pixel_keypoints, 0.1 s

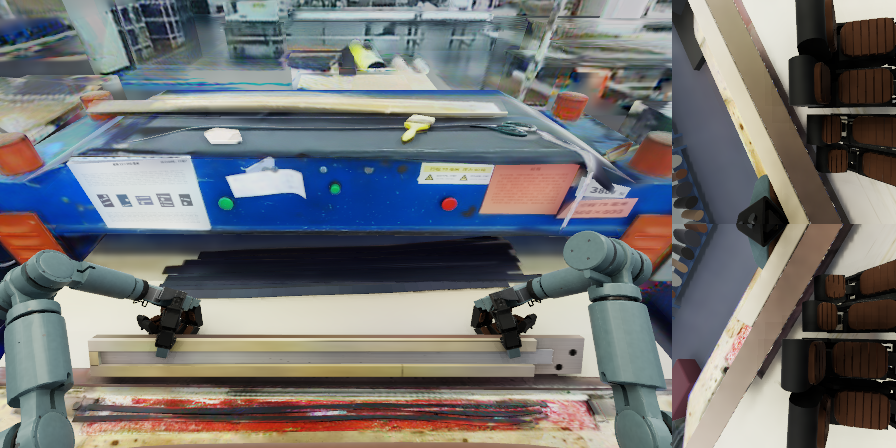R 352 263 677, 15 95 -28, 1 -29 -96, 26, tips -75 -61 117, -70 -101 105, -42 -94 89, -14 -81 61, 6 -92 54. L -345 261 677, -15 95 -29, 0 30 96, 26, tips -74 63 115, -67 103 101, -40 97 88, -12 83 63, 8 92 54. Base. Camera 678, 0 -78 -63

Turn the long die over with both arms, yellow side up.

R646600519661683496666683527t500500500i500499500m500500500l500500500 L357599518342682496338682527t500500500i500500500m500501501r500500500 B500500500
